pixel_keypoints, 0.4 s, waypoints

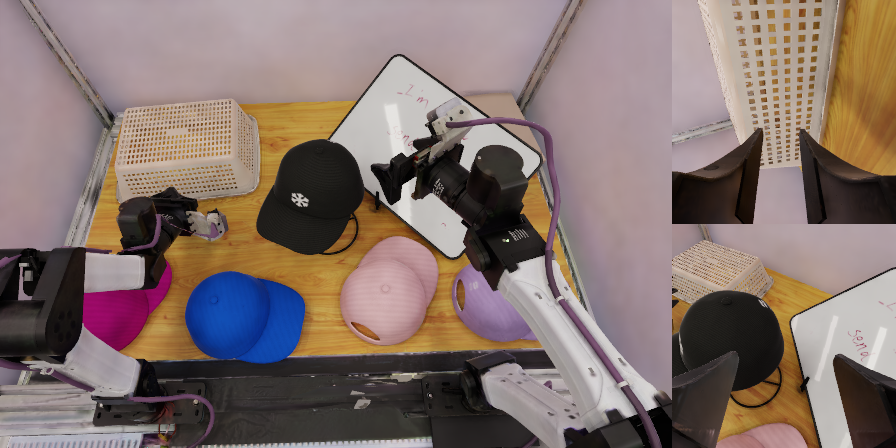R 105 -114 679, -59 -65 48, 80 -52 29, 85. L -362 -59 911, 14 -58 80, 4 81 58, 29. Camera 847, -1 -49 -87

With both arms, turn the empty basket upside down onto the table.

R614464500539420501584378499 L288495367328471396316418372
